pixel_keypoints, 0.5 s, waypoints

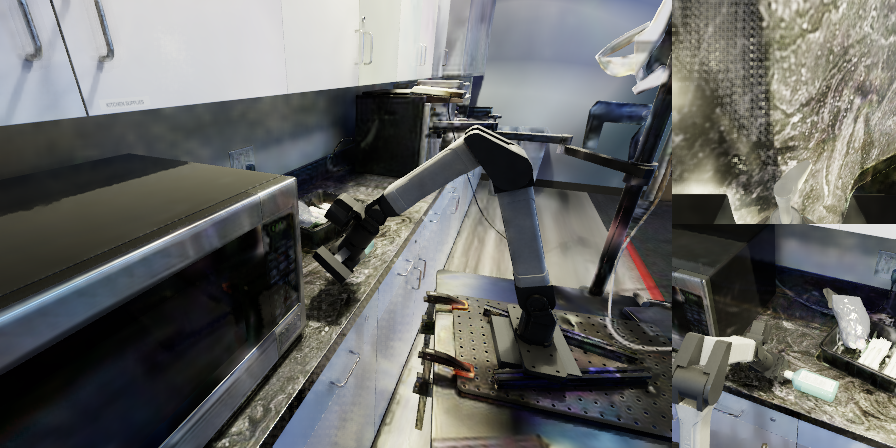R 17 105 891, -41 62 66, -73 -66 17, 22. Camera 500, -1 -91 -41

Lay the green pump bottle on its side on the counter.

R526522503508562511503555506
